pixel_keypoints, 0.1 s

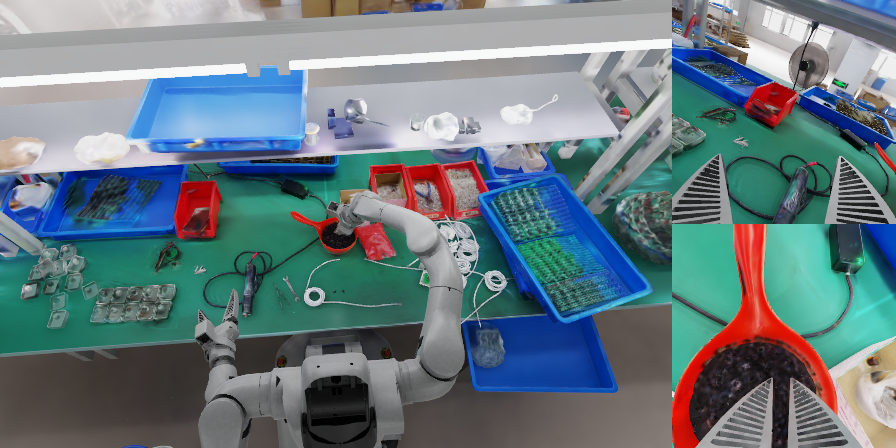R 9 21 1567, -24 24 94, 42 -85 32, 14. L -386 258 1242, -29 -55 79, 86 -52 -4, 119. Camera 1407, -2 -55 -84

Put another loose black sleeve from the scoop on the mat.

R510498502500515500505501503 L385659500401601500365633500
